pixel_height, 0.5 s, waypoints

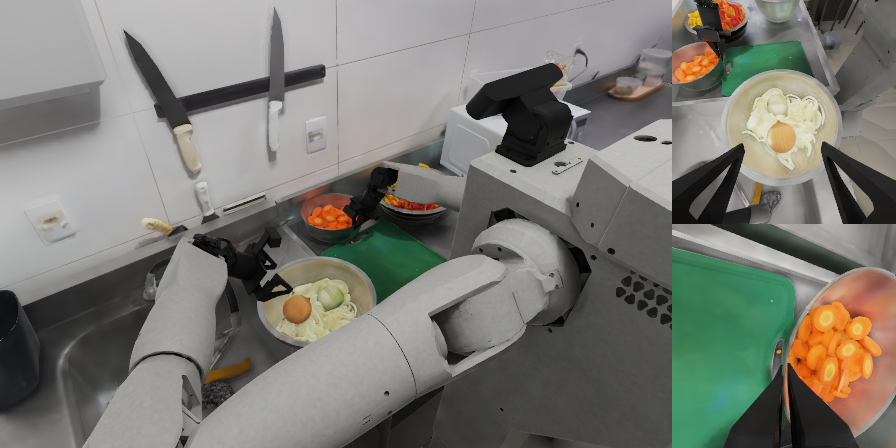R 54 854 1072, -41 91 -1, -65 -29 70, 5. L -141 690 676, 65 68 34, 47 0 -88, 90. Camera 1140, -1 62 79, 100 1 0

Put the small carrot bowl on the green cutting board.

R356221312512500512495 L280277450500500500501
